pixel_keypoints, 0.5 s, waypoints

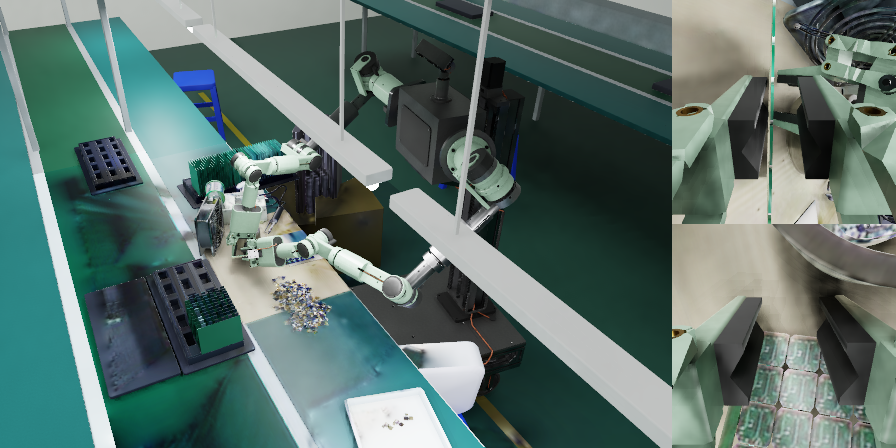R -341 97 2093, -23 77 59, 95 5 31, 27. L -302 100 1998, -64 8 76, -12 -99 0, 15. Camera 1282, 0 -83 -56

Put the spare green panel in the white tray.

R409503500399541500409542499 L431542501411541501412550500
